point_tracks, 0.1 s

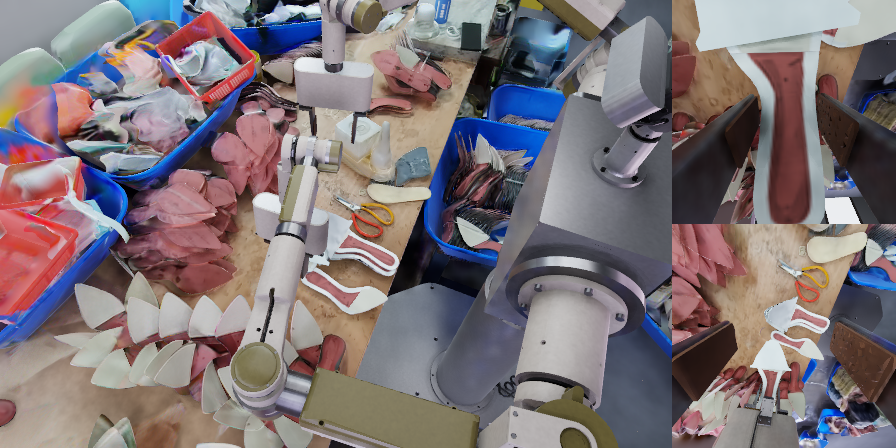R -5 -199 1014, 0 60 80, 99 13 -10, 79. L -94 91 991, -5 73 68, 92 29 -25, 48. Camera 1073, 0 -58 -81
0: (333.8, 87.4, 0.918)
1: (311.7, 130.7, 1.018)
2: (356.3, 135.9, 1.009)
10: (291.1, 226.0, 0.909)
11: (306.7, 271.7, 0.982)
12: (278.1, 261.7, 0.999)

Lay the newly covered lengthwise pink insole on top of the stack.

0: (336.9, 75.4, 0.912)
1: (313.2, 119.2, 1.014)
2: (360.2, 124.4, 1.005)
10: (291.1, 226.0, 0.909)
11: (301.9, 270.0, 0.985)
12: (282.8, 263.3, 0.996)
